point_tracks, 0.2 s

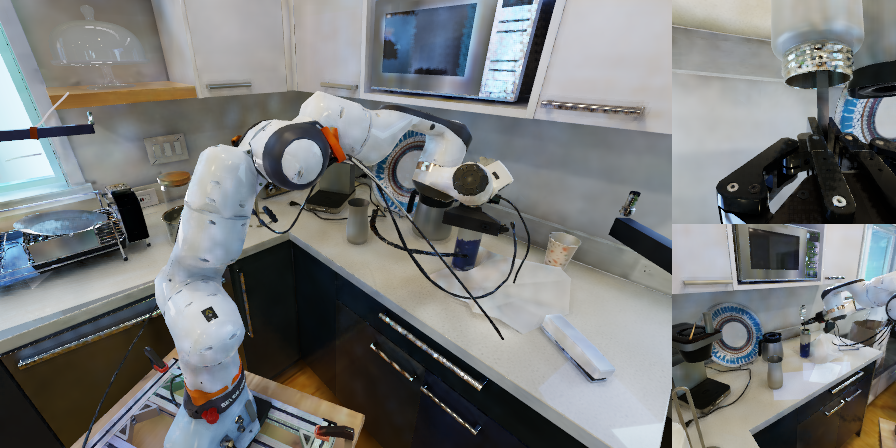R 434 -79 962, 45 5 89, -86 -25 44, 10. Camera 626, 0 -88 -47
0: (475.0, 193.2, 0.855)
1: (482.1, 199.5, 0.955)
2: (471.6, 197.3, 0.969)

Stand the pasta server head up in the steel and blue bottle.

0: (474.9, 193.4, 0.857)
1: (481.0, 200.6, 0.959)
2: (474.0, 199.2, 0.968)
